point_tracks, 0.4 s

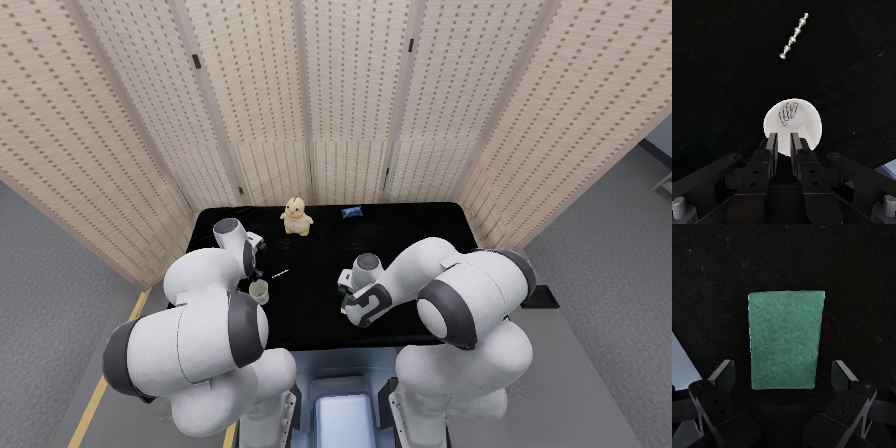R 93 321 1088, -2 63 78, 39 -71 59, 85. L -320 204 1043, -1 61 79, 89 36 -27, 13. Camera 1109, 1 -63 -78
0: (361.8, 291.2, 0.995)
1: (354.6, 316.3, 1.058)
2: (363.4, 293.1, 1.119)
10: (244.4, 261.5, 0.948)
11: (256.0, 279.0, 1.039)
12: (248.9, 275.4, 1.048)

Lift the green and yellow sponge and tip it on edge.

0: (361.7, 291.0, 0.996)
1: (354.5, 316.1, 1.058)
2: (363.3, 292.9, 1.119)
10: (243.7, 259.7, 0.926)
11: (256.1, 277.5, 1.017)
12: (248.3, 274.6, 1.024)
